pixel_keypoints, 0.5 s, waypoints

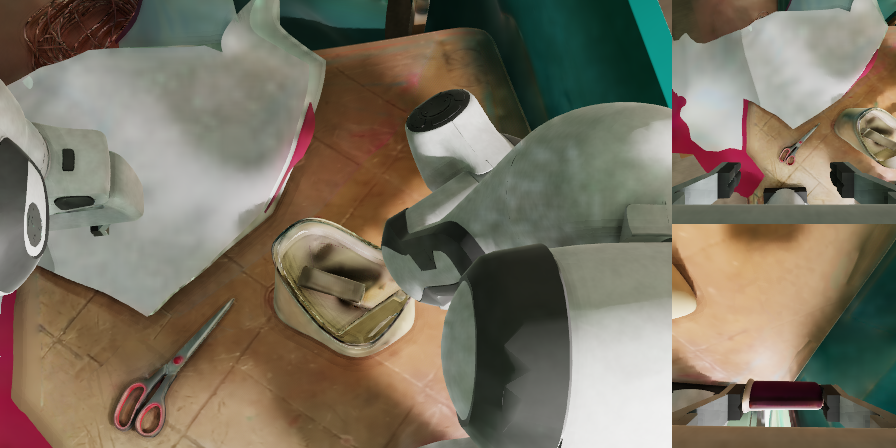R 218 63 969, 42 63 66, 82 -58 3, 59. L -284 7 790, -1 38 92, 99 -12 6, 78. Camera 1053, 0 -37 -93

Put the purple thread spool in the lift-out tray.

R589466449567558478622551466
